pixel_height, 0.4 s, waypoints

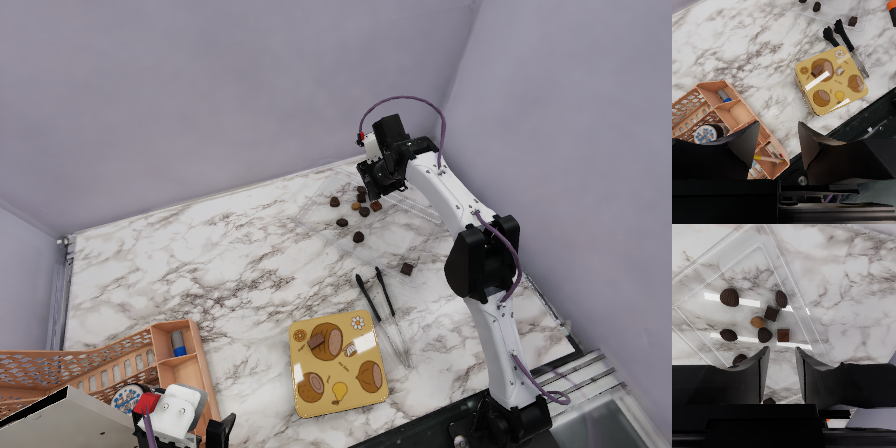R 110 680 521, -24 87 44, 86 -2 50, 40. L -194 548 4, 20 57 80, 97 0 -24, 64. Camera 756, 0 85 52, 100 1 0

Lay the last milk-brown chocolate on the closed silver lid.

R379192076499498502499 L209413208500500500502
